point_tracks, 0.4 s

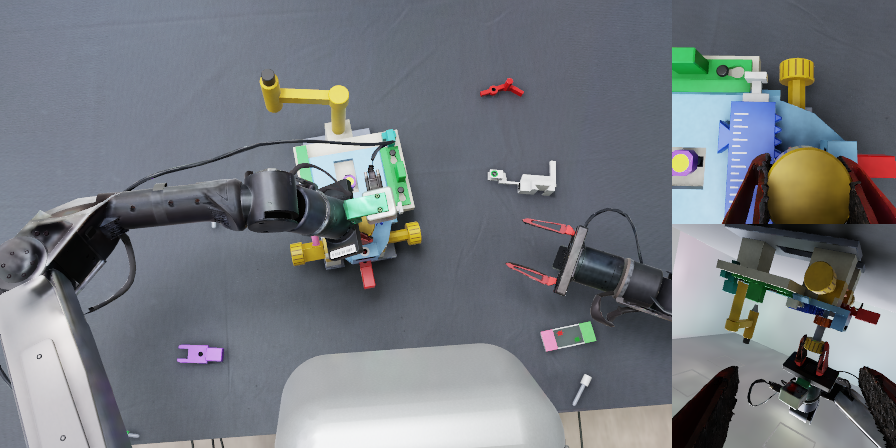R 293 32 913, -90 -32 29, -31 95 5, 63. L 42 5 901, 53 13 84, 17 95 -25, 38. Camera 1035, 0 -26 -97
0: (604.6, 270.9, 0.878)
1: (533.5, 219.4, 0.911)
2: (515.8, 270.0, 0.915)
10: (320.4, 216.1, 0.800)
11: (366.8, 245.2, 0.894)
12: (360.0, 209.3, 0.909)

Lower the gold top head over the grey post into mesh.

0: (604.7, 270.8, 0.878)
1: (533.6, 219.3, 0.911)
2: (515.8, 270.0, 0.915)
10: (320.6, 218.1, 0.807)
11: (366.7, 245.8, 0.901)
12: (360.2, 212.2, 0.915)
